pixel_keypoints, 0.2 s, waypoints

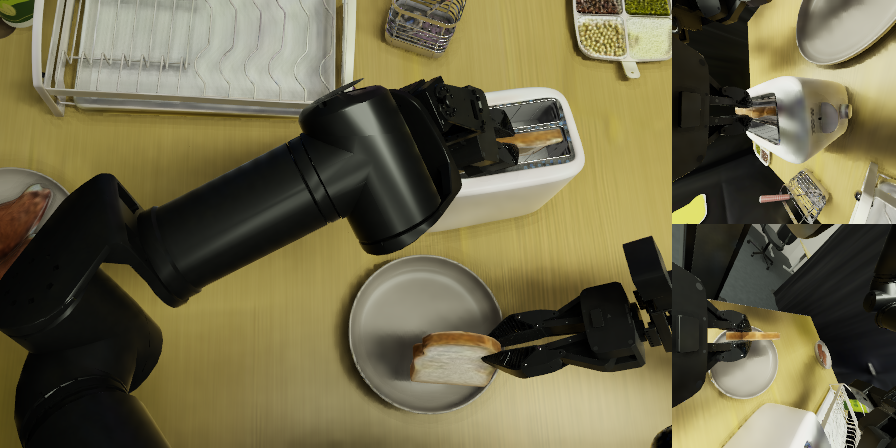R 183 150 799, -86 27 43, 4 -81 59, 12. L 211 -98 819, 58 -1 81, -18 -98 12, 8. Camera 927, 7 -27 -96

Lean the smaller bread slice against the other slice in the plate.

R757659500655705501653674498 L633362491672363492676392492
